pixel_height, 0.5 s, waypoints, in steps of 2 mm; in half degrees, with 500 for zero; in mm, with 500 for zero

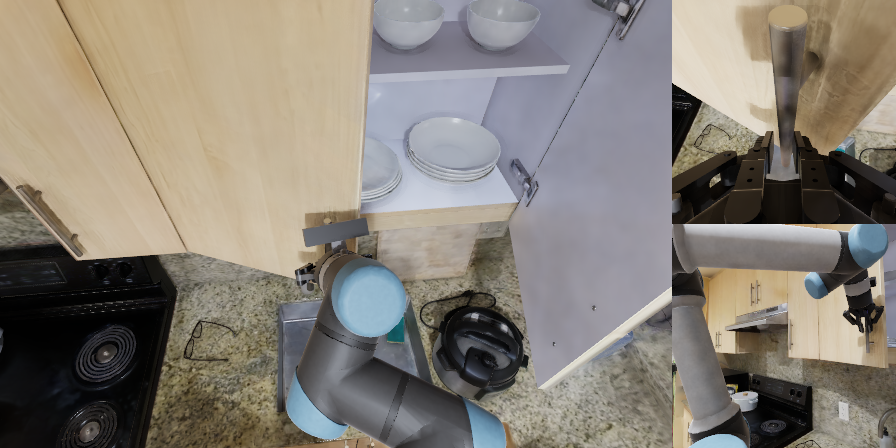R -13 546 380, -17 73 66, 97 0 25, 18. Camera 1432, 0 75 66, 100 0 0

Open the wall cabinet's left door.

R317282443500514500501
